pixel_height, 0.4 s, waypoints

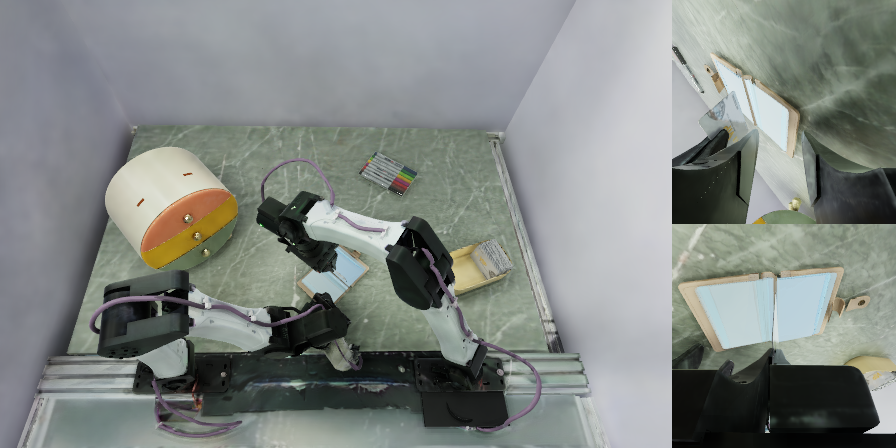R 18 879 418, 17 97 19, 62 -26 74, 1. L 6 917 332, 45 73 52, -49 69 -53, 42. Camera 948, 3 85 52, 100 -4 0

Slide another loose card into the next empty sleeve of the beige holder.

R332266064500500500499 L323308016508500493477
